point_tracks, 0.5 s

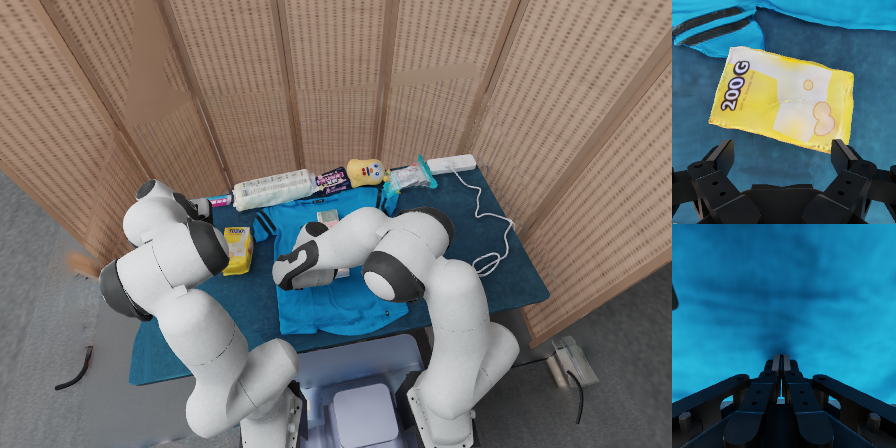R -151 208 1266, -30 59 75, 17 80 -57, 1. L -424 57 1260, 31 47 83, 25 80 -55, 85. Camera 1186, -2 -56 -83
0: (300.9, 265.8, 1.176)
1: (292.9, 280.3, 1.272)
2: (293.5, 285.7, 1.260)
10: (193.6, 224.2, 1.160)
11: (216.3, 252.8, 1.231)
12: (214.5, 228.2, 1.288)

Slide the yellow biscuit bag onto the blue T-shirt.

0: (300.1, 266.6, 1.192)
1: (291.8, 280.6, 1.288)
2: (292.4, 285.6, 1.276)
10: (184.7, 222.4, 1.173)
11: (207.2, 251.9, 1.239)
12: (209.2, 226.9, 1.298)
